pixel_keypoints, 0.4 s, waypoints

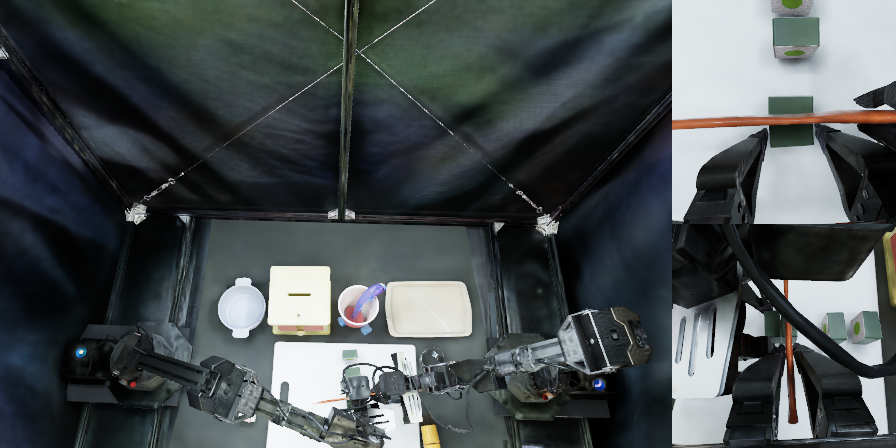R 90 397 1112, -75 38 55, -13 -89 43, 5. L 47 448 1151, -8 0 100, 99 -13 7, 45. Camera 1254, 1 -43 -90

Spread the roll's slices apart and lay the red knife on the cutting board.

R585740498542759501542747498 L526816499534774499504781498
